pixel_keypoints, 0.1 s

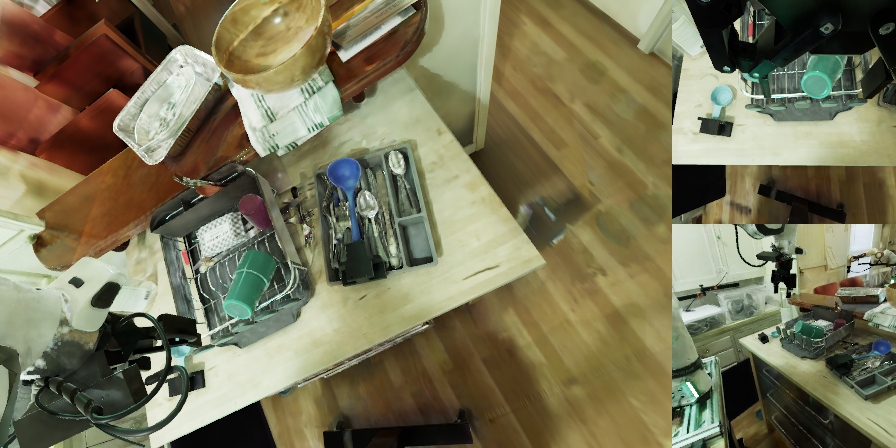R -253 203 517, 28 44 85, 90 -43 -8, 85. Camera 766, -34 -28 -89

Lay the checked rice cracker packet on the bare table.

R275621563317669548367615556
